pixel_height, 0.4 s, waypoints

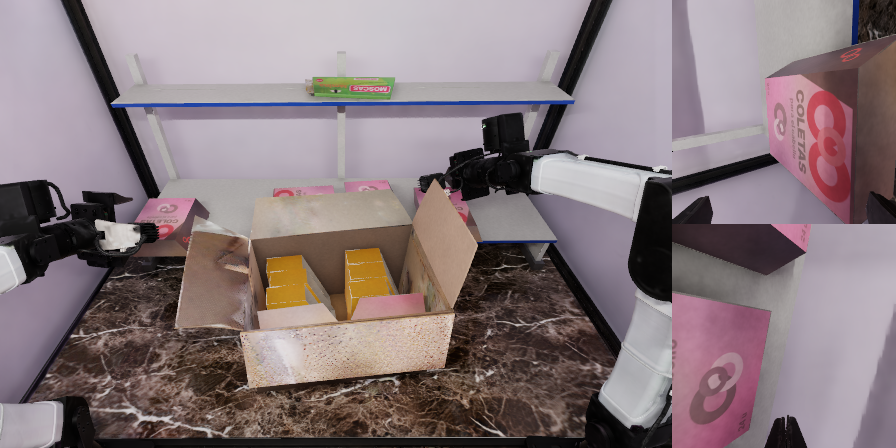R 257 450 695, -29 57 77, -20 -82 53, 0. L -420 454 539, 22 46 86, -3 88 -47, 89. Camera 653, -1 65 76, 100 1 0

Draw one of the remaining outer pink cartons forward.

R448178199499500500500 L130244163528530496502
